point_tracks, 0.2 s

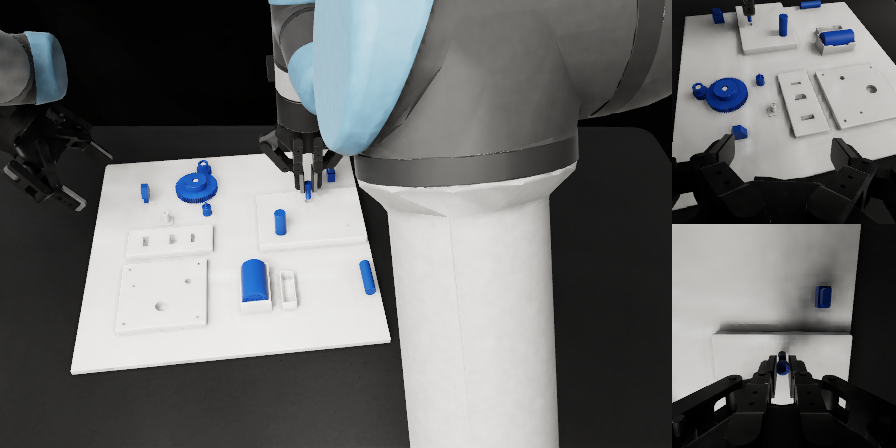R -40 -64 968, -1 71 70, 99 -9 10, 11. L -330 -58 926, 69 58 44, -13 69 -71, 85. Camera 697, 1 -71 -70
0: (306.0, 108.8, 0.883)
1: (297.0, 179.8, 0.966)
2: (318.8, 178.0, 0.969)
10: (13.4, 124.9, 0.873)
11: (77.4, 207.4, 0.888)
12: (107.0, 157.3, 0.963)

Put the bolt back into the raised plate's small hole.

0: (306.0, 111.5, 0.887)
1: (301.0, 181.8, 0.970)
2: (315.0, 180.6, 0.972)
10: (13.4, 125.0, 0.873)
11: (77.4, 207.4, 0.889)
12: (107.0, 157.3, 0.963)
